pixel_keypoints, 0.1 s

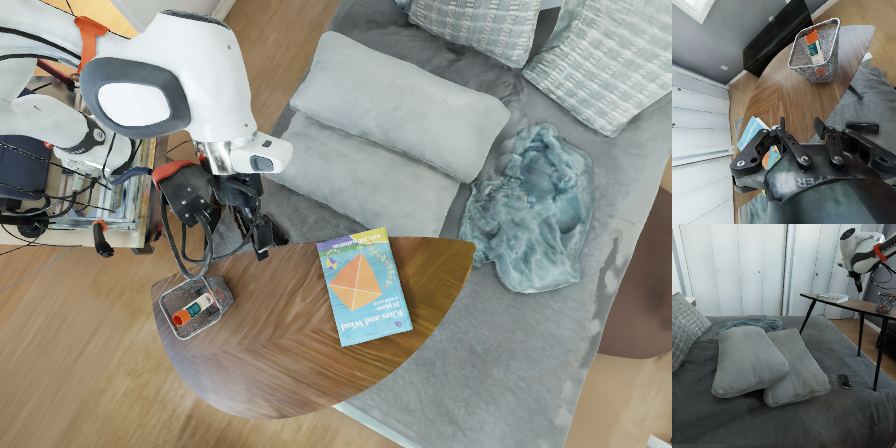R -153 42 513, 2 79 61, -63 -46 63, 55. Camera 622, 0 -13 -99

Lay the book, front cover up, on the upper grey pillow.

R444423614464519559452501570
